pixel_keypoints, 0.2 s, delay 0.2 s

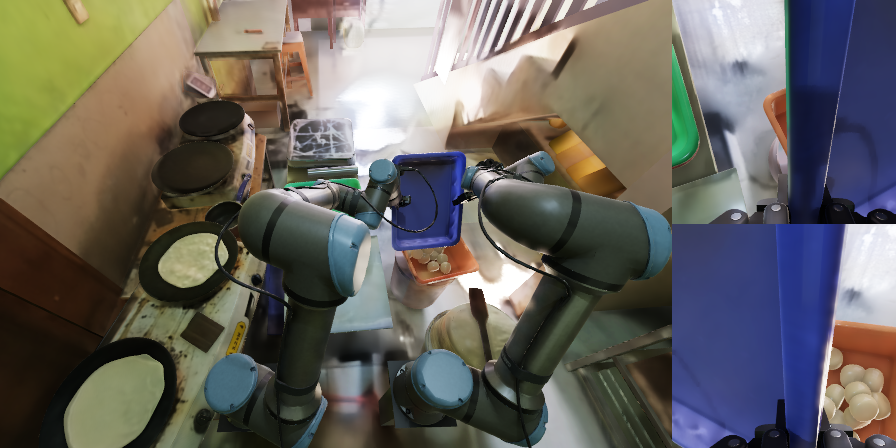R 466 -84 1108, -48 29 83, 83 -17 54, 17. L 219 -66 1083, 31 25 92, 94 5 -33, 18. Camera 1053, -1 -62 -79

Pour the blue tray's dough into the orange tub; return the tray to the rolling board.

R643453499615474501617473493 L548461501556480501550480496
